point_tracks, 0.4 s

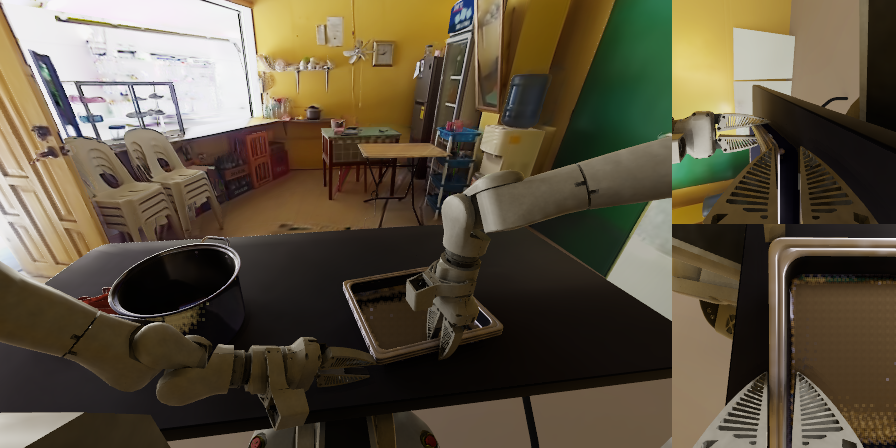R 231 278 615, 0 89 46, -25 -44 86, 33. L 61 298 567, 90 18 39, -33 88 35, 29. Base. Camera 570, 0 -89 -46
0: (447.8, 306.9, 0.560)
1: (444.9, 356.6, 0.592)
2: (431.3, 337.0, 0.638)
10: (311.2, 367.6, 0.520)
11: (360.8, 374.3, 0.575)
12: (369.4, 358.2, 0.558)
base: (0.000, 0.000, 0.000)

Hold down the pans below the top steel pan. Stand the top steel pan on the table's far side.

0: (449.0, 305.3, 0.556)
1: (441.6, 349.3, 0.602)
2: (436.5, 342.0, 0.619)
10: (311.9, 366.5, 0.517)
11: (361.7, 373.6, 0.572)
12: (370.4, 357.2, 0.555)
